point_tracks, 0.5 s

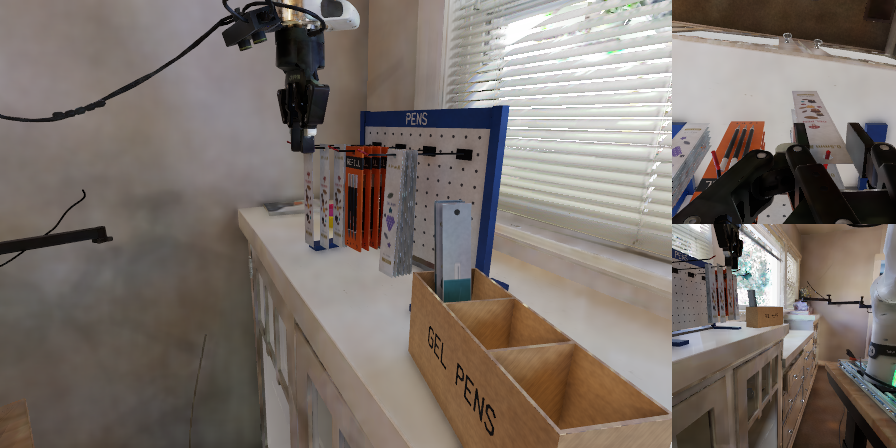R -55 -129 593, 0 96 27, -51 -23 83, 33. Camera 272, 0 -96 -27
0: (300.5, 64.9, 0.560)
1: (309.7, 145.6, 0.571)
2: (295.5, 143.8, 0.615)

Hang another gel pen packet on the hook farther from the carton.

0: (312.9, 71.0, 0.573)
1: (319.4, 149.6, 0.589)
2: (308.5, 148.1, 0.621)
